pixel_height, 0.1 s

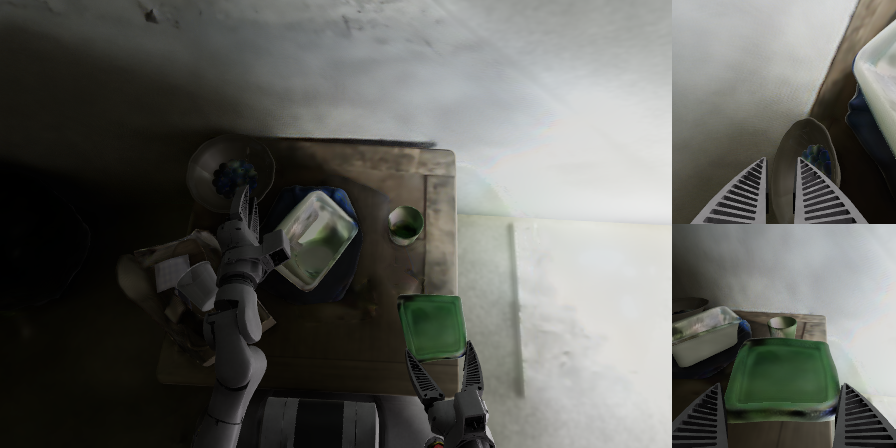R 196 1193 268, -13 40 91, 99 3 13, 110. L -186 1162 584, -4 38 93, 34 87 -34, 26. Camera 1318, 0 91 41, 100 0 0

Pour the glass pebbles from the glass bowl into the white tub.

R439351126500500500495 L245199155500499501502
